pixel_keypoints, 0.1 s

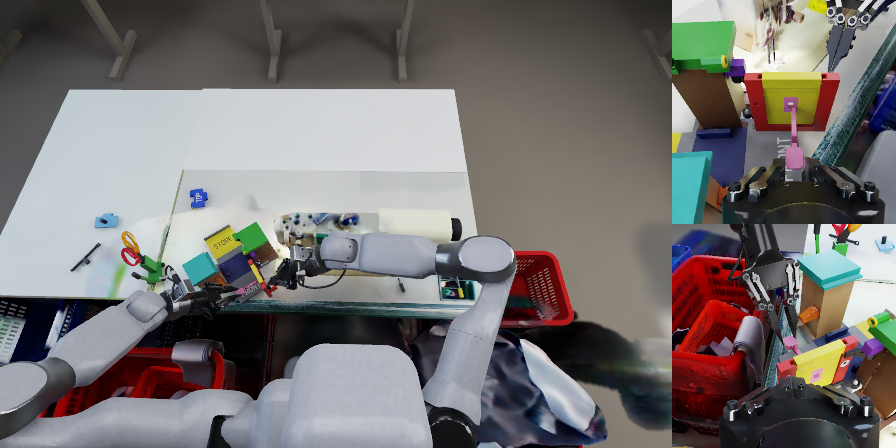R -205 183 1082, -72 40 57, -15 -89 43, 0. L -303 213 1118, 56 1 83, 53 76 -37, 19. Camera 1171, -2 -44 -90

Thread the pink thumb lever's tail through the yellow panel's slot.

R458571500 L371610498405605501402597495
